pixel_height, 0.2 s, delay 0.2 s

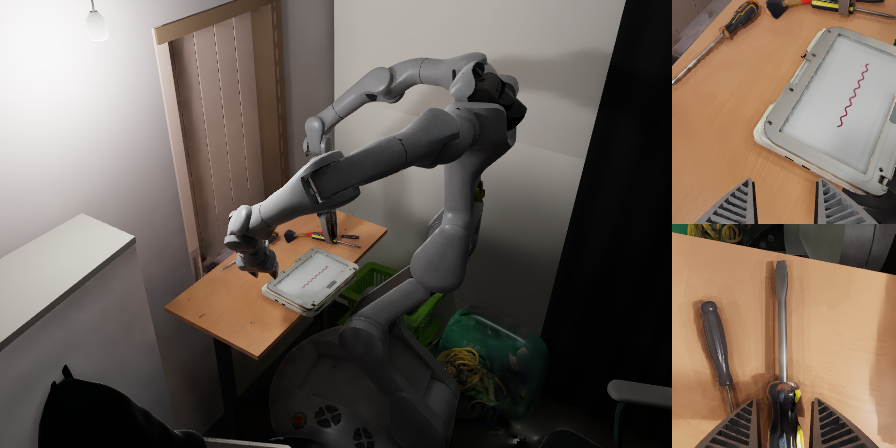R -17 1284 1797, 12 98 -16, -39 -10 -91, 36. L -200 1122 1390, 6 84 54, 99 0 -12, 42. Camera 1308, 0 56 83, 100 0 0

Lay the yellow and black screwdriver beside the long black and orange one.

R331237024500500500464 L266274186500500500501
